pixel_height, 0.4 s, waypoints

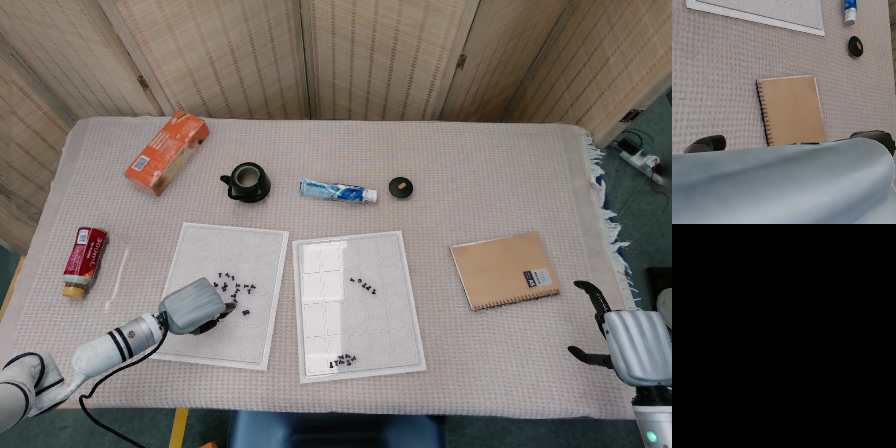R 402 679 132, -43 77 48, 3 -52 86, 103, tips -17 69 145, -20 159 147, -29 79 93, -42 84 75, -56 85 63. L -263 833 162, 24 95 -20, 76 -6 65, 10, tips 5 99 111, 25 114 141, 24 81 82, 39 86 72, 57 83 68. Camera 875, -2 91 42, 100 2 0

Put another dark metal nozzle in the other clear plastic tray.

Rt500500500m500500500 L218320041500501500495t500500501i500501500l500500500
